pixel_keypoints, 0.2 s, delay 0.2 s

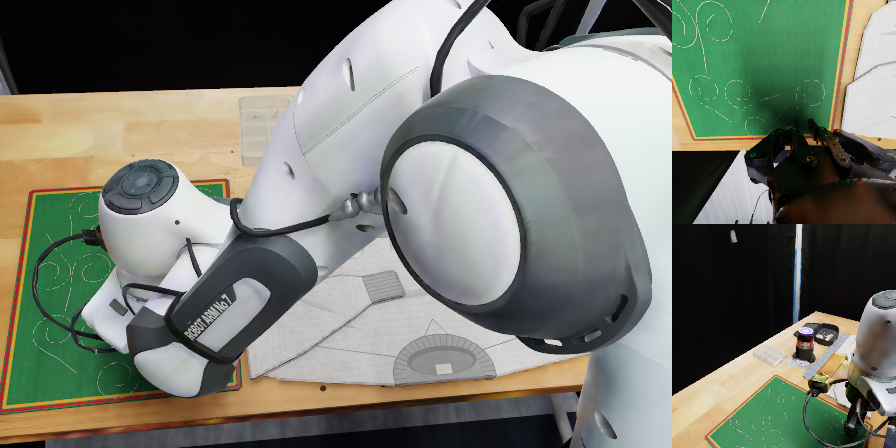R -196 166 877, -6 58 81, 99 -4 11, 20. Camera 856, 8 -58 -81

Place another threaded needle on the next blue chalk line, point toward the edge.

R335631509328699507364693509
